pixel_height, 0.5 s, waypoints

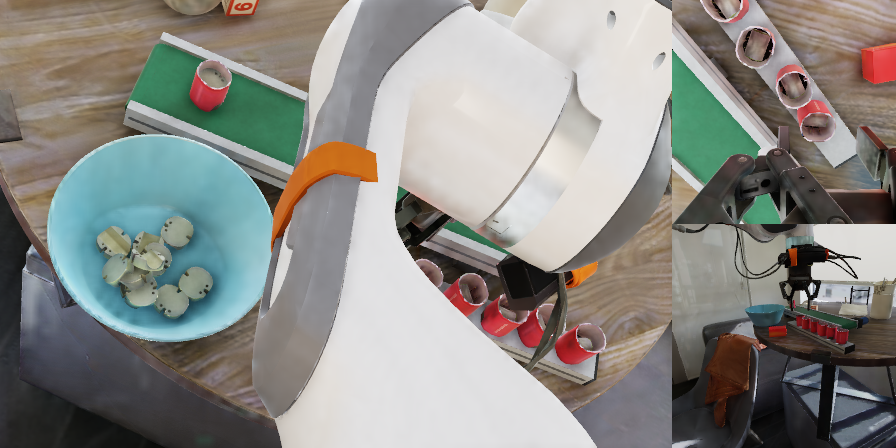R 261 626 322, 0 100 0, -79 0 -61, 55. Camera 711, 28 85 45, 95 -31 0

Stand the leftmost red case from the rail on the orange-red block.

R386262050500500499499
